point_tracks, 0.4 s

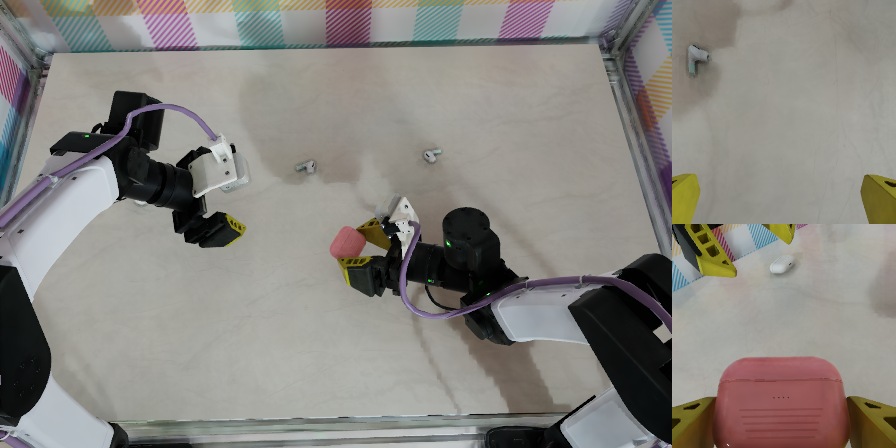R 27 36 776, -89 -18 41, 42 -65 63, 60. L -154 -30 787, 64 18 75, 25 87 -43, 80. Camera 812, -1 -42 -91
0: (432.8, 265.7, 0.727)
1: (342.8, 267.6, 0.751)
2: (364.5, 230.6, 0.801)
10: (162.6, 185.1, 0.698)
11: (239.1, 233.5, 0.766)
12: (228.1, 176.6, 0.809)

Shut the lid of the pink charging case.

0: (428.5, 274.9, 0.712)
1: (351.1, 257.8, 0.774)
2: (367.5, 244.5, 0.798)
10: (136.9, 167.4, 0.709)
11: (202.4, 221.6, 0.794)
12: (185.9, 169.5, 0.835)
